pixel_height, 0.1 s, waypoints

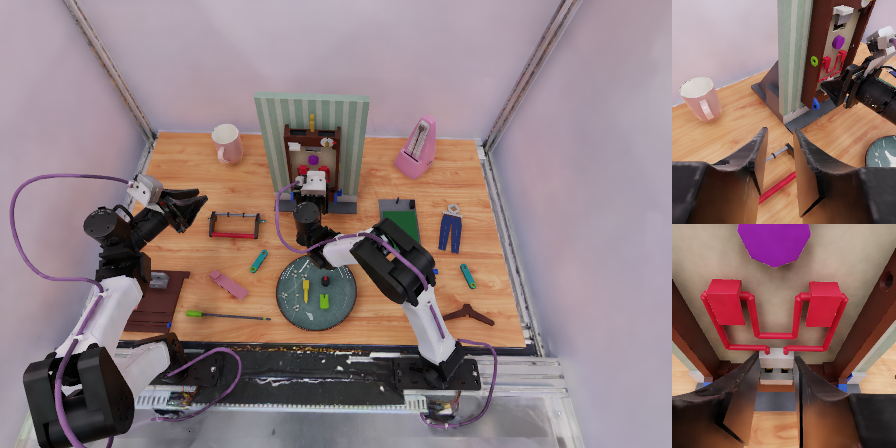R -42 793 583, 4 2 100, 100 -1 -4, 29. L -295 660 456, 61 -4 79, 79 0 -61, 24. Camera 917, 2 86 50, 100 -2 0

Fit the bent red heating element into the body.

R314188113497498500471 L198195256500499501500
